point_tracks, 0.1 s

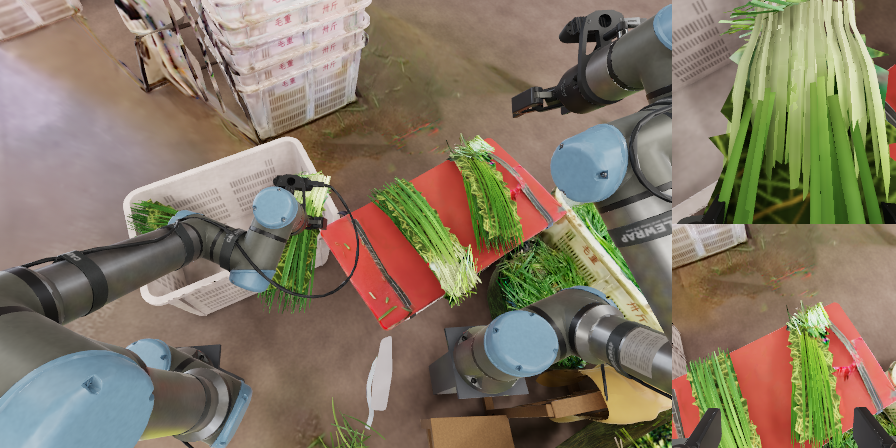R 378 -211 694, -3 -2 100, 100 -7 3, 88. L -93 -1 965, 7 8 99, 99 9 -7, 86. Camera 1387, -2 -48 -88
0: (582.6, 89.1, 0.574)
1: (509.8, 112.9, 0.693)
2: (566.2, 109.4, 0.696)
10: (291.6, 219.4, 0.846)
11: (320.3, 225.5, 0.961)
12: (280.2, 221.9, 0.969)

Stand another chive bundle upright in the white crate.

10: (254.6, 216.0, 0.865)
11: (282.3, 227.0, 0.976)
12: (259.8, 219.9, 0.988)
